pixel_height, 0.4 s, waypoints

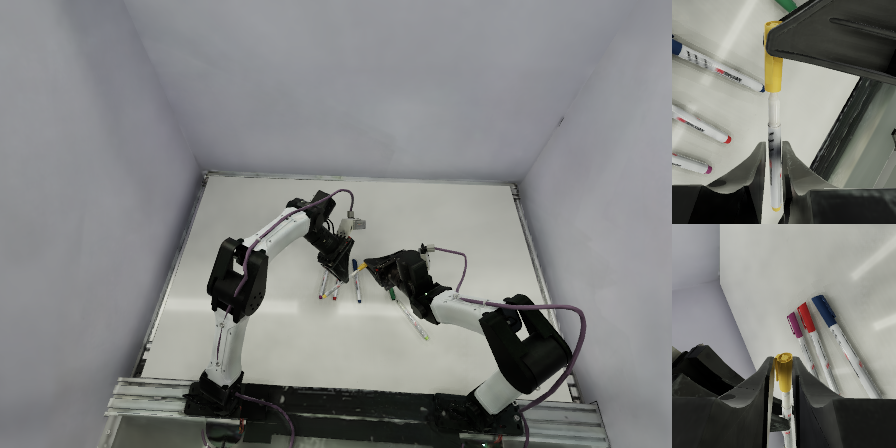R 93 883 471, -36 52 78, 31 85 -43, 13. L 18 881 431, 66 70 -27, 47 -67 -58, 9. Camera 978, -1 82 57, 100 1 0

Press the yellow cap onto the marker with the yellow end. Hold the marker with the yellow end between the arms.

R364268096500493500487 L345276097500500500491
